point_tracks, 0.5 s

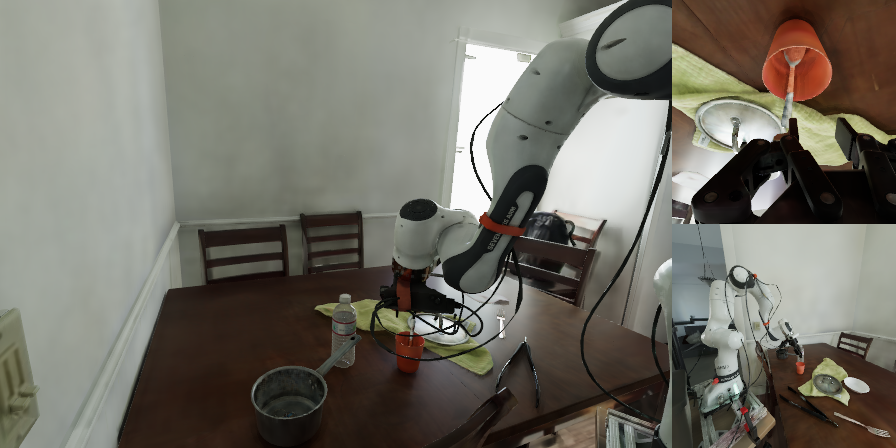R 182 233 856, 7 77 64, -99 -4 15, 36. Camera 556, 3 -98 -21
0: (408.9, 283.2, 0.780)
1: (416.4, 314.0, 0.852)
2: (394.6, 312.3, 0.860)

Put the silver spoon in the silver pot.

0: (414.6, 281.9, 0.785)
1: (421.9, 312.1, 0.858)
2: (400.1, 309.4, 0.870)
